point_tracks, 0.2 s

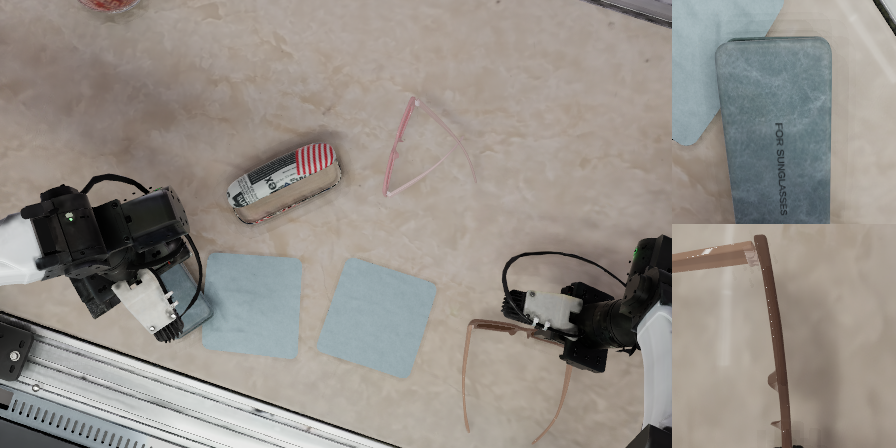R 282 146 1073, -44 20 87, 25 -91 33, 3. L -246 66 1028, 10 27 96, -83 55 -7, 93. Camera 1125, 0 -14 -99
0: (610.4, 324.7, 0.968)
1: (542.8, 340.5, 1.069)
2: (545.6, 324.1, 1.077)
10: (112.3, 252.5, 0.913)
11: (109.2, 299.0, 1.024)
12: (183.4, 250.5, 1.032)

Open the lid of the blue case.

0: (611.1, 323.7, 0.966)
1: (544.0, 338.1, 1.068)
2: (546.3, 323.9, 1.075)
10: (113.4, 252.6, 0.915)
11: (110.7, 299.5, 1.026)
12: (185.0, 250.3, 1.034)
